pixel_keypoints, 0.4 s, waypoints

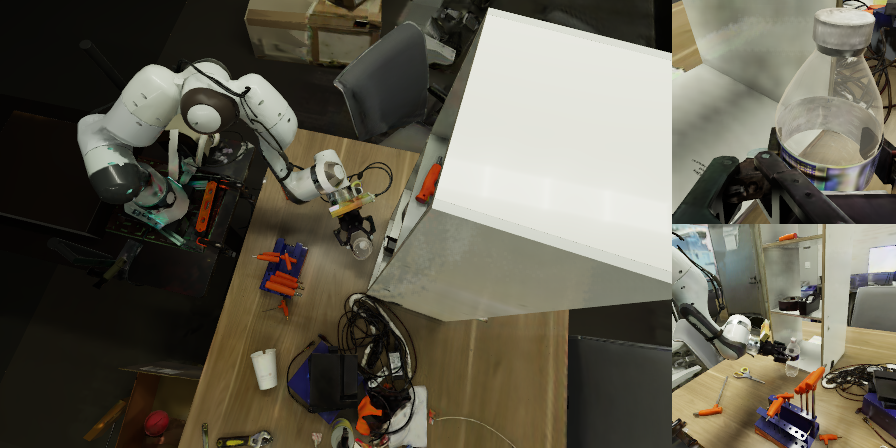R 90 84 1161, 39 91 12, -92 40 -4, 56. Camera 1271, 0 -30 -95

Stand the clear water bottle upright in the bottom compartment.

R514487490532533487523539489
